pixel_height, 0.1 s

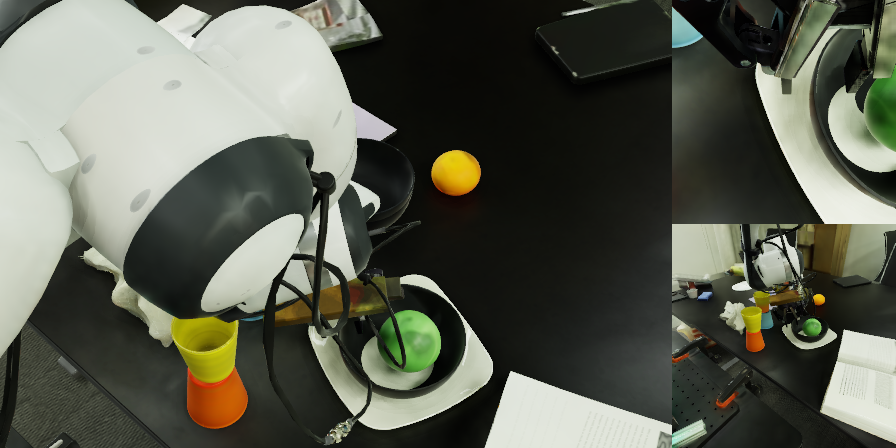R 6 896 630, 20 98 0, 98 -20 0, 40. Camera 958, 0 74 67, 100 0 0

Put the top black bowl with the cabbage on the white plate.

R337317086500500501499
